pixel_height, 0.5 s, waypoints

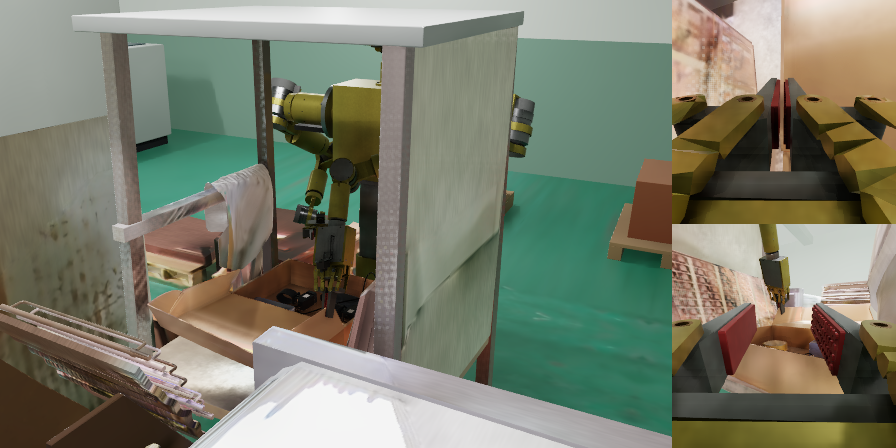R -46 723 1878, 2 -21 -98, -100 1 -2, 43. L -19 723 1385, -10 83 -55, -81 25 53, 2. Camera 863, 0 34 94, 100 0 0

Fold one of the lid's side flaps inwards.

R321235140500500500502 L331305150474500518498
